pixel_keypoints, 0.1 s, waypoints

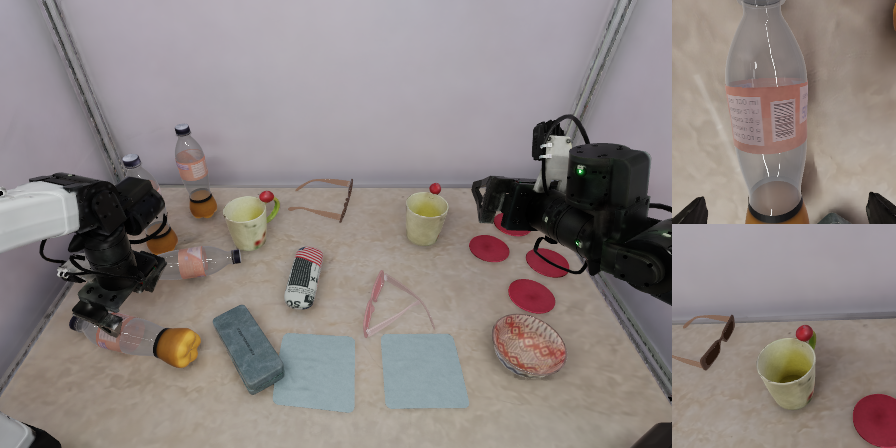R 263 -53 627, -20 -37 91, 98 2 22, 95. L -344 140 683, -14 70 70, 28 -65 70, 88. Camera 654, 0 -76 -65

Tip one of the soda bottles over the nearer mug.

L277562500313595500270675489
